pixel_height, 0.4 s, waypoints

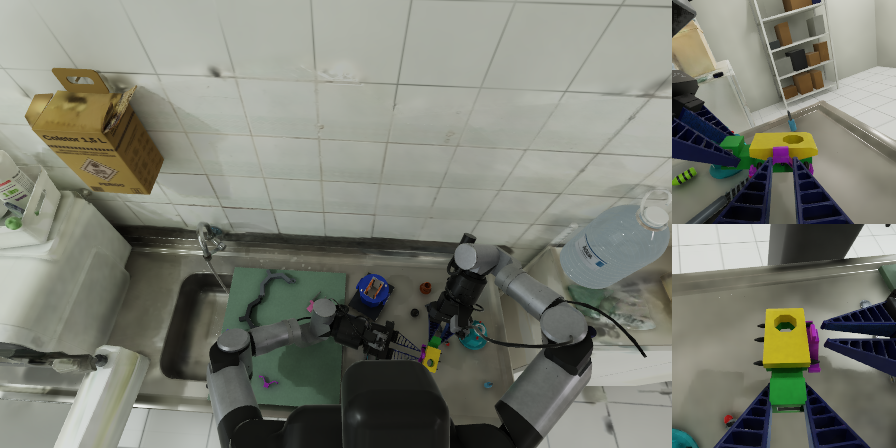R 266 1070 209, -31 70 -65, -94 -16 29, 26. L 208 1068 174, 94 0 -33, -32 25 -91, 19. Camera 1170, -1 88 48, 100 1 0

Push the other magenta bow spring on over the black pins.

R435341100500500500474 L411352103500500500499
